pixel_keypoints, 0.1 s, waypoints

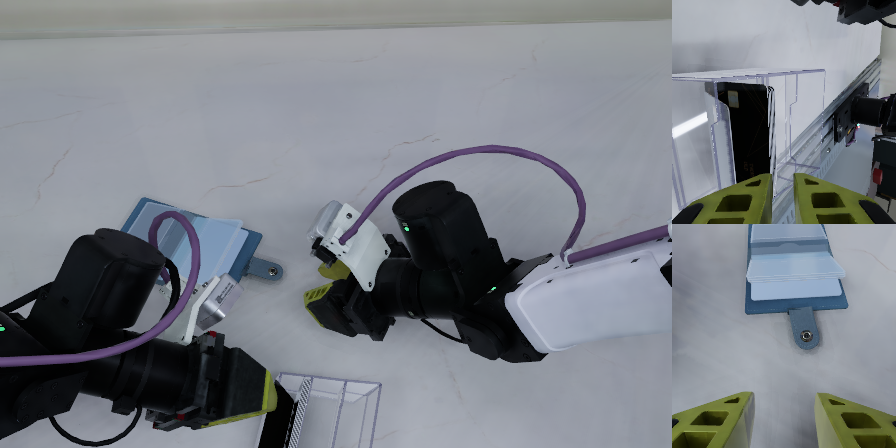R -17 66 754, -76 4 65, 41 -74 53, 32. L -66 161 639, 80 34 49, 59 -38 -71, 14. Camera 710, 0 -58 -82

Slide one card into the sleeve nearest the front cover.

R577597501475619502494566499 L296726512448779444404755553
